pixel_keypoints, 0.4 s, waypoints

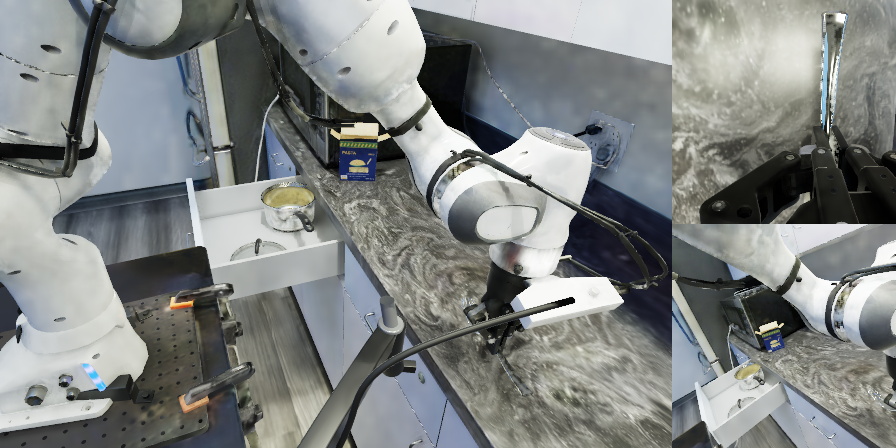R 253 190 675, -1 84 54, -97 13 -21, 8. Camera 582, 0 -84 -54

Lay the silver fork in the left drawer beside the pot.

R674592499662675498650679500
